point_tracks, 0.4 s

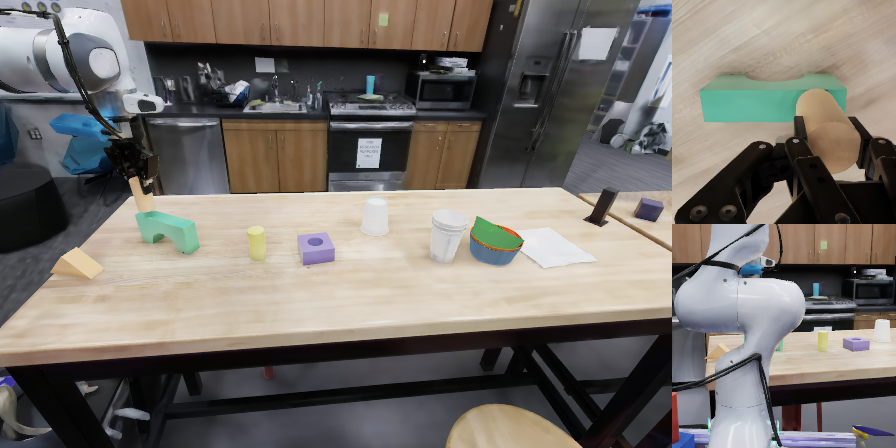R -452 -85 753, -3 86 50, -92 -22 33, 36. Camera 470, 3 -86 -51
0: (125.4, 135.5, 0.693)
1: (149.6, 189.6, 0.744)
2: (132.2, 185.2, 0.762)

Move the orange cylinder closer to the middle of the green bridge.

0: (136.0, 142.1, 0.698)
1: (153.9, 193.8, 0.756)
2: (147.3, 192.2, 0.762)
